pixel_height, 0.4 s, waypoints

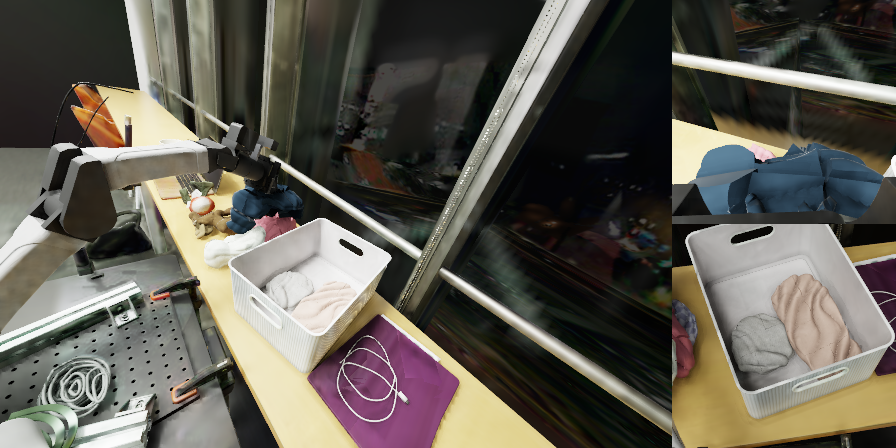R -154 335 731, 42 42 80, 88 0 -47, 45. Camera 566, 11 49 87, 98 -21 0

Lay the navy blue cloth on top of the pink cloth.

R267200185496502502455
